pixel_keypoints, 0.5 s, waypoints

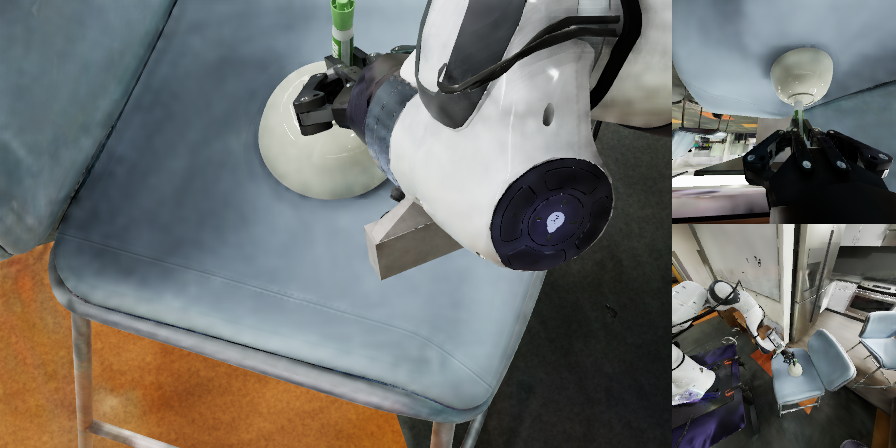R 9 -126 857, -30 -35 89, -92 34 -18, 16. Camera 823, 0 -46 -89

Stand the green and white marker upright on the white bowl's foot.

R553333510512266506487280508
